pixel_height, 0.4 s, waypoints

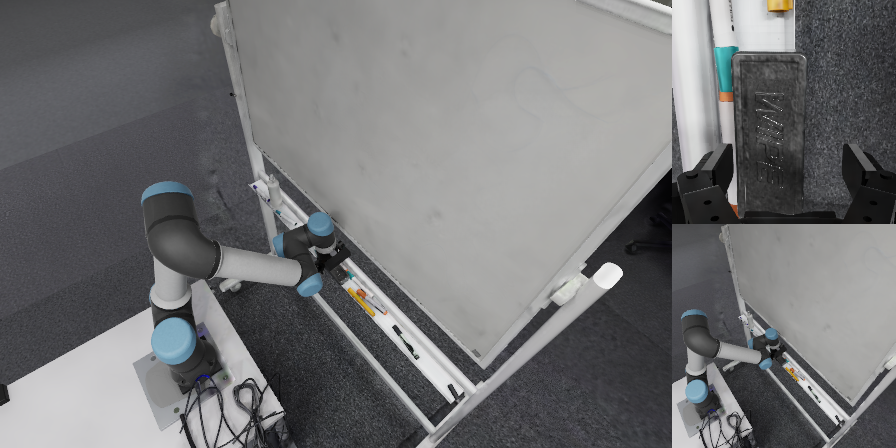R -20 1238 764, 10 99 9, -78 13 -61, 64. Camera 1300, 0 79 61, 100 0 0

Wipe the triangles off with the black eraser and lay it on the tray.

R322263121500501499499
